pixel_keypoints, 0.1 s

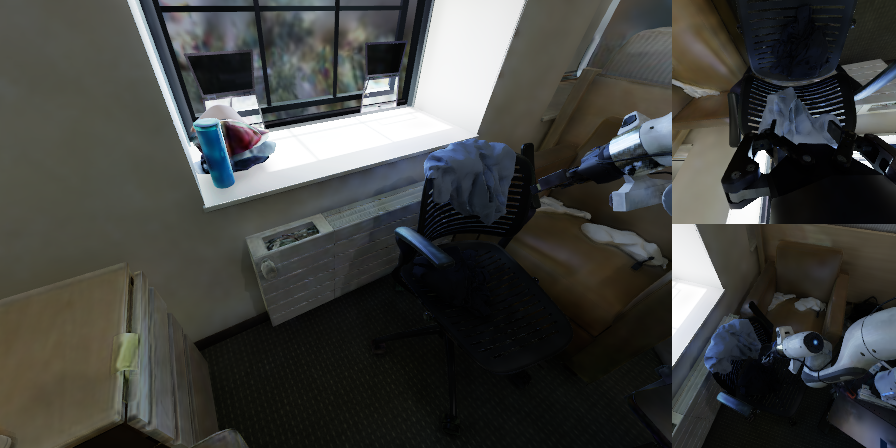R 534 -91 680, -17 24 96, -96 18 -21, 88. Camera 488, 1 -76 -65

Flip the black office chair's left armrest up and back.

R750421475716443483680454477
